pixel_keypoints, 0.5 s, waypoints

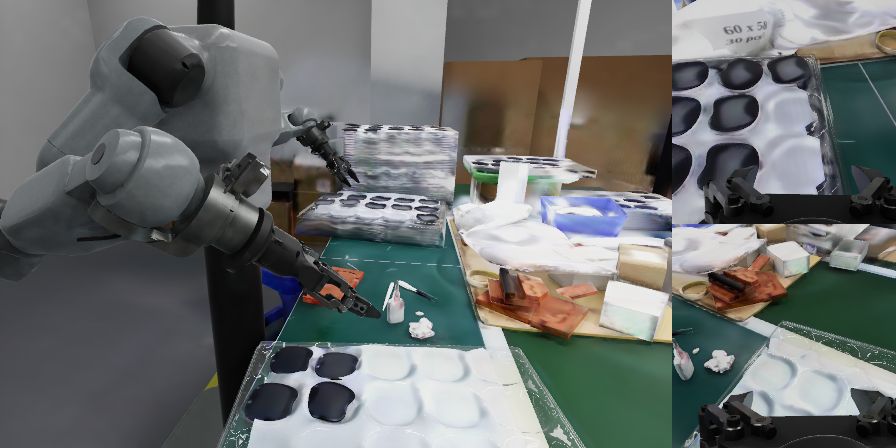R 33 102 539, 72 48 50, 42 28 -86, 89. L 63 -140 1374, 65 76 -6, -37 24 -90, 89. Camera 473, 0 -95 -31

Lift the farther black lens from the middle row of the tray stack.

R523465674534514661586540720 L478396556493442577498432575
